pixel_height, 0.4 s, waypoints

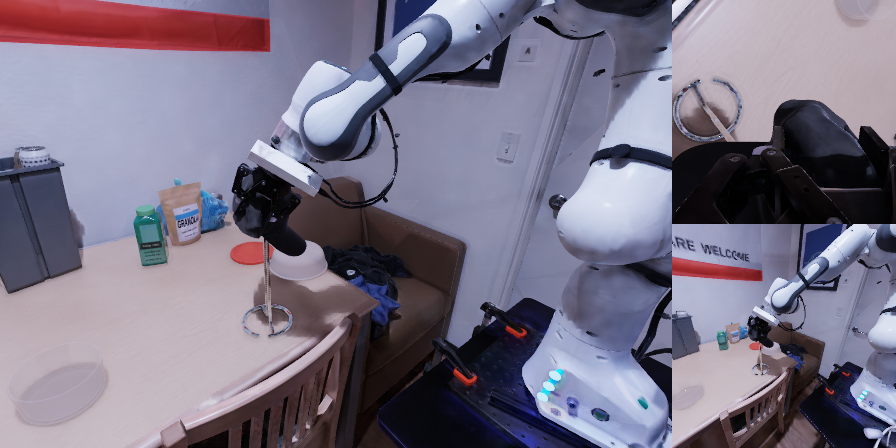R -161 315 690, -47 88 1, -88 -48 0, 58. Camera 664, 2 42 91, 100 -6 0

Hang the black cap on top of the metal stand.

R252242293500500501462
